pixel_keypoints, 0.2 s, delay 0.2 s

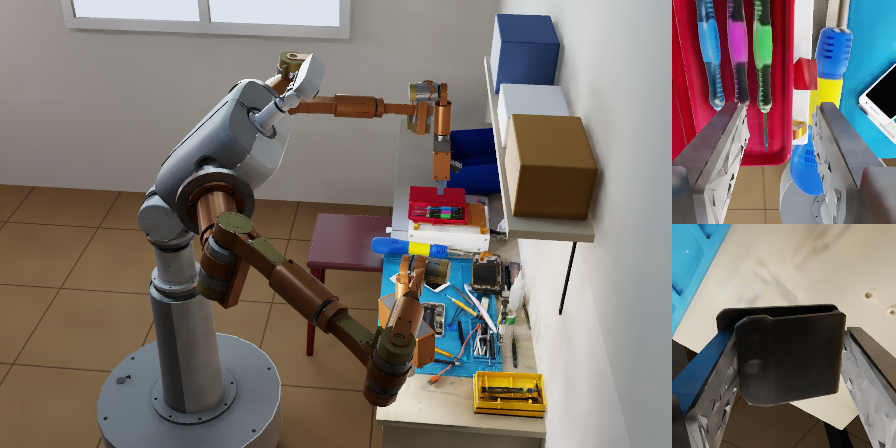R 157 318 1754, 5 82 56, 48 47 -74, 32. L 286 -101 2137, 5 83 56, -11 56 -82, 22. Base. Camera 1325, 0 -83 -56

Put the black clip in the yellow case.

R571652499561709493578716506 L605387500604450502604440499 B500500500
